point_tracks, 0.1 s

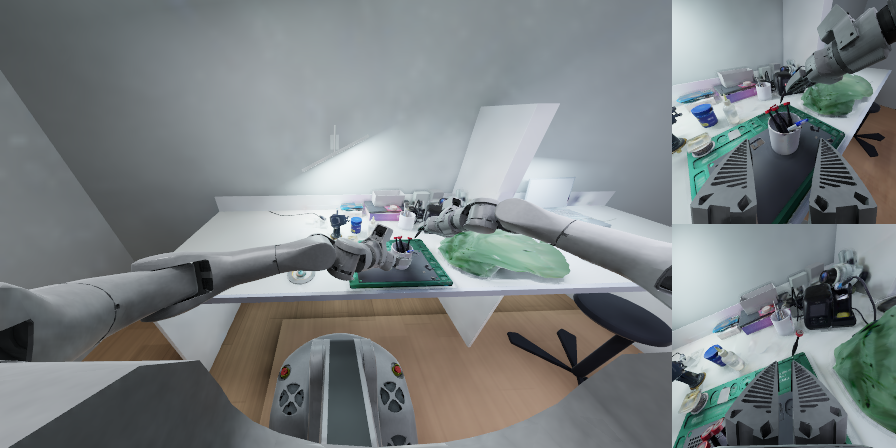R 388 26 835, -1 15 99, 94 34 -4, 23. L 215 112 706, 57 11 81, 75 33 -57, 118. Base. Camera 577, 0 -87 -50
0: (438.3, 226.1, 0.716)
1: (418.7, 228.2, 0.835)
2: (428.0, 231.6, 0.834)
10: (381.1, 254.7, 0.609)
11: (411.1, 262.1, 0.667)
12: (377.2, 246.5, 0.746)
base: (0.000, 0.000, 0.000)

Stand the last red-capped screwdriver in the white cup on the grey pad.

0: (439.6, 226.5, 0.737)
1: (420.9, 227.0, 0.858)
2: (429.9, 231.0, 0.855)
10: (381.0, 254.7, 0.609)
11: (411.2, 262.0, 0.667)
12: (377.1, 246.4, 0.746)
